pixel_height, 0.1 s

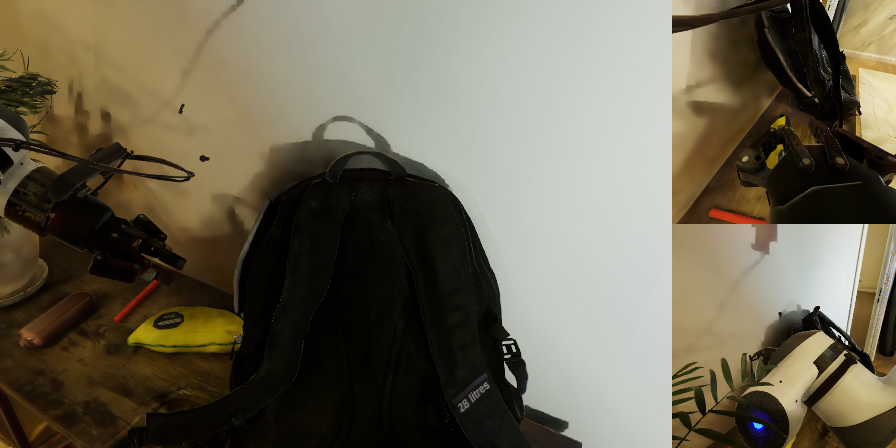R -232 376 538, 85 53 -6, -7 -1 -100, 38. Camera 546, 2 48 88, 100 -3 0

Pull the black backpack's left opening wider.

R194253217494501500462
